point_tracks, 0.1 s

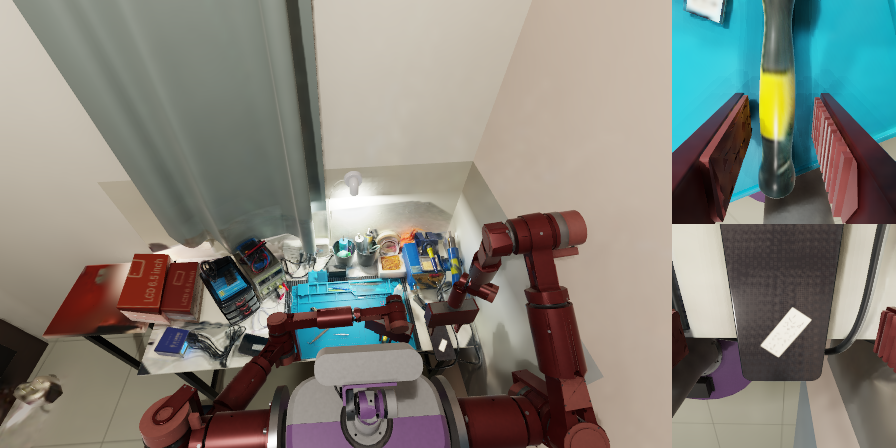R 396 391 1107, 4 74 67, 100 -9 4, 88. L 188 437 1140, 3 68 73, 91 29 -30, 28. Camera 1159, -3 -68 -74
0: (450.8, 312.4, 1.027)
1: (429.4, 331.8, 1.104)
2: (458.0, 328.8, 1.109)
10: (388.5, 325.7, 1.052)
11: (391.6, 342.0, 1.133)
12: (379.5, 336.9, 1.147)

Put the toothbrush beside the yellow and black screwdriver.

0: (450.8, 311.8, 1.028)
1: (429.6, 331.2, 1.106)
2: (457.7, 328.2, 1.111)
10: (388.6, 325.3, 1.050)
11: (391.6, 341.6, 1.130)
12: (379.6, 336.6, 1.145)
